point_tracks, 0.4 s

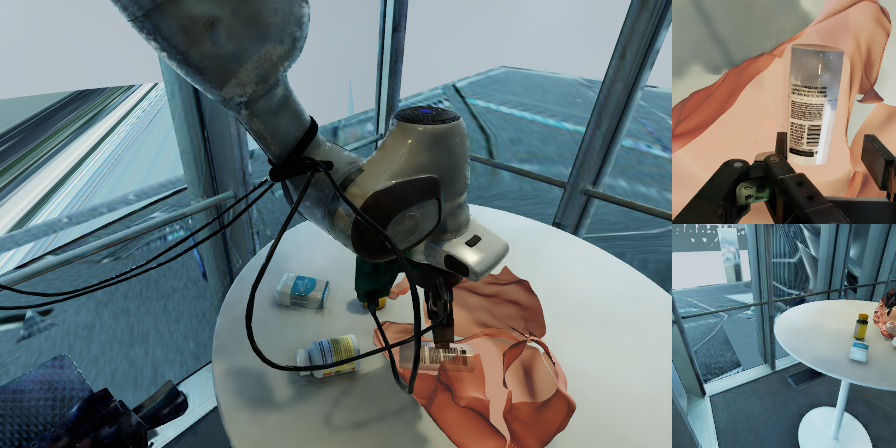R 159 158 608, 19 80 57, 8 -59 80, 58. Camera 544, 0 -85 -53
0: (436.0, 269.8, 0.539)
1: (443.0, 348.5, 0.576)
2: (436.5, 307.8, 0.639)

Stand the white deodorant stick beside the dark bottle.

0: (430.4, 282.6, 0.568)
1: (442.6, 359.4, 0.597)
2: (436.8, 320.6, 0.662)
